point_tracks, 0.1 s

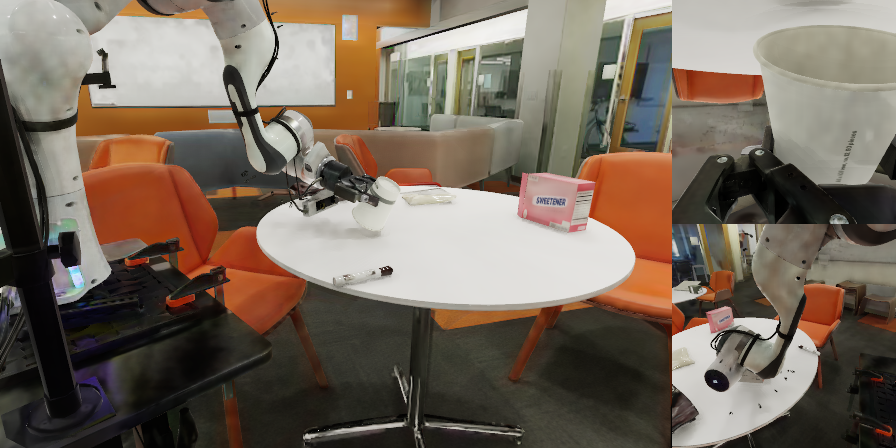R 114 -60 980, 81 41 -42, 55 -27 79, 73. Camera 328, 0 -95 -30
0: (342.6, 180.0, 1.030)
1: (374.7, 203.3, 0.943)
2: (392.6, 194.6, 1.017)

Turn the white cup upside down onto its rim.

0: (343.0, 180.1, 1.030)
1: (375.0, 203.1, 0.943)
2: (392.9, 195.1, 1.017)
